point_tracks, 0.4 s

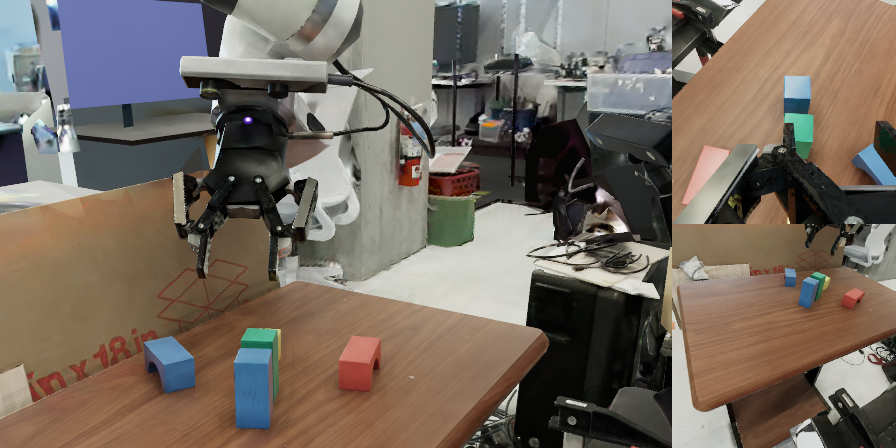R -89 41 678, -2 84 -54, -100 -3 -1, 60. Camera 315, 0 -97 -24
0: (249.3, 163.7, 0.742)
1: (281.9, 270.2, 0.678)
2: (194.0, 267.5, 0.677)

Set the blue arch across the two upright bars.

0: (204.9, 136.9, 0.704)
1: (258.3, 258.2, 0.687)
2: (170.1, 264.7, 0.669)
